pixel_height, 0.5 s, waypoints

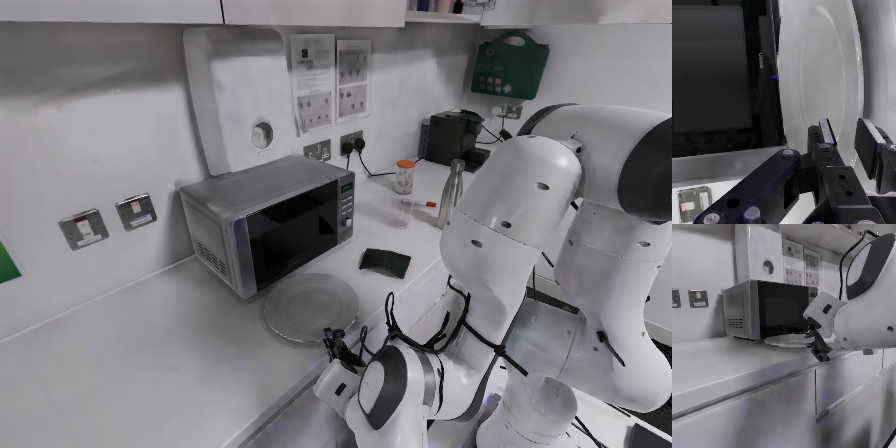R -17 589 504, -34 26 91, 9 97 -24, 22. Camera 626, 0 51 86, 100 0 0

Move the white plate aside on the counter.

R327335029497500499501
